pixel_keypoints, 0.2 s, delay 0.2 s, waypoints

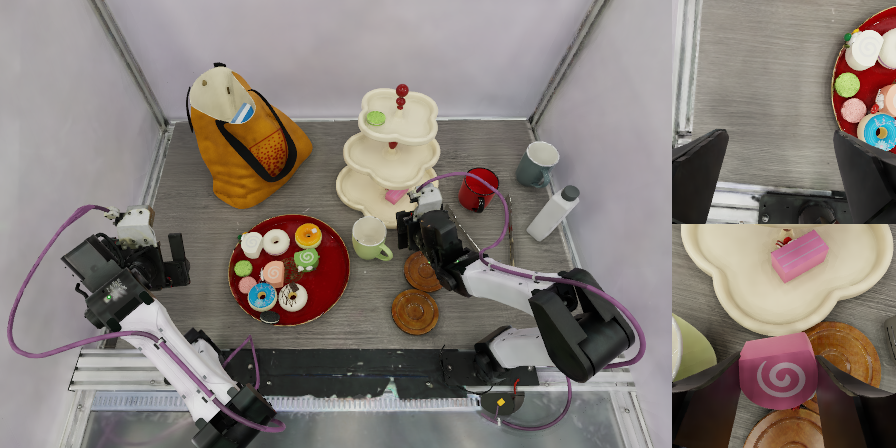R 184 2 1001, -20 -52 83, 97 -24 9, 54. L -349 81 825, -5 -34 94, 100 -8 2, 86. Camera 961, -2 -50 -87

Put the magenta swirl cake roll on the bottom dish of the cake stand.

R593540495563497492586490490 L304603500354557500302563500
